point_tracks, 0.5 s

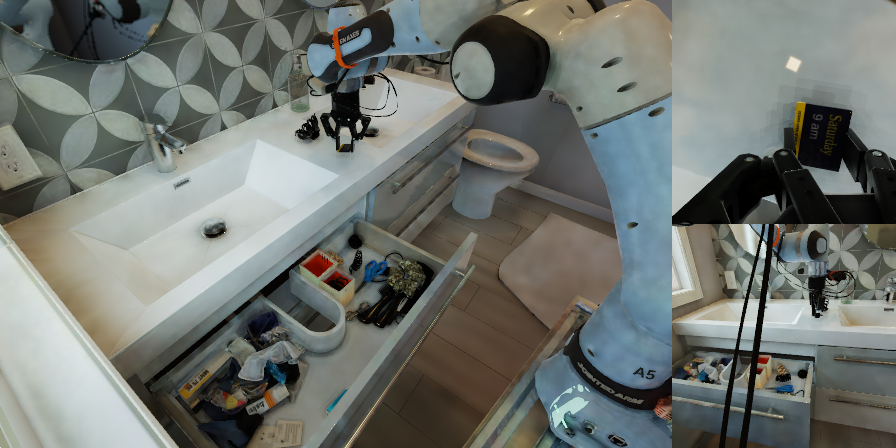R 27 -218 1019, 1 76 65, 97 16 -20, 39. Camera 531, 0 -76 -65
0: (345.6, 105.2, 0.941)
1: (335.3, 145.5, 1.025)
2: (355.7, 147.8, 1.013)

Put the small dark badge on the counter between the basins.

0: (345.7, 111.7, 0.965)
1: (341.6, 151.3, 1.044)
2: (348.4, 152.2, 1.040)
